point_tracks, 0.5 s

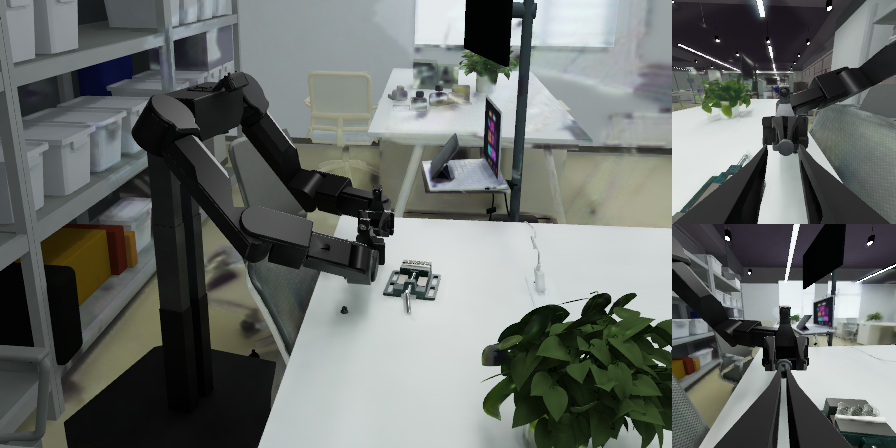R 89 26 1872, 17 -55 82, 98 7 -16, 5. L 98 11 1900, -17 16 -97, -99 -6 16, 35. Camera 813, 0 -94 -34
0: (363.1, 260.7, 1.774)
1: (364.8, 233.5, 1.874)
2: (374.2, 234.2, 1.870)
10: (377.4, 221.0, 2.017)
11: (362.2, 227.5, 1.905)
12: (382.5, 228.7, 1.896)

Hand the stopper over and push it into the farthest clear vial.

0: (363.8, 259.9, 1.773)
1: (366.5, 232.8, 1.872)
2: (374.0, 233.3, 1.869)
10: (376.7, 221.5, 2.011)
11: (361.0, 228.1, 1.899)
12: (381.6, 229.3, 1.889)
